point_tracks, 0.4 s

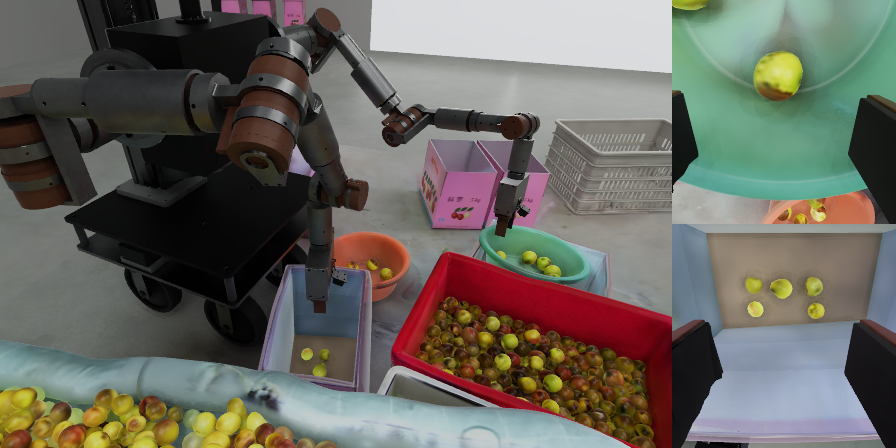R -32 164 921, 0 83 56, -9 56 -82, 57. L 467 10 1141, -4 91 40, -58 31 -75, 61. Base. Camera 952, 0 -83 -56
0: (320.7, 255.5, 0.853)
1: (323.7, 285.6, 0.952)
2: (319.7, 309.9, 0.889)
10: (513.4, 186.4, 1.092)
11: (500.1, 232.2, 1.110)
12: (508.1, 223.0, 1.171)
base: (0.000, 0.000, 0.000)

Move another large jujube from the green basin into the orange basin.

0: (320.5, 254.0, 0.851)
1: (323.4, 284.4, 0.950)
2: (319.5, 308.5, 0.887)
10: (515.0, 188.9, 1.093)
11: (501.9, 234.4, 1.112)
12: (509.5, 225.4, 1.171)
